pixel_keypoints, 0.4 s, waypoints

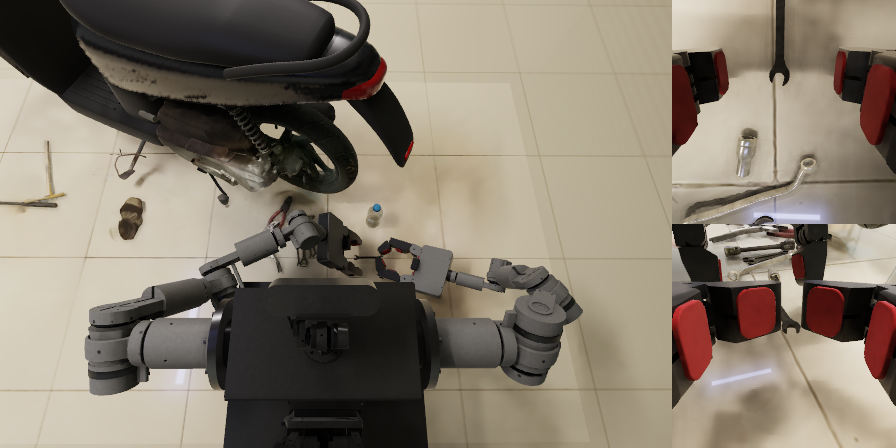R 158 130 1408, -87 -20 46, 36 -88 30, 2. L 84 135 1424, 45 34 83, -6 93 -35, 106. Camera 1425, 1 -36 -93

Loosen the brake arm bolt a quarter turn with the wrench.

R568560500538550501539547499 L509539506521573506522529505
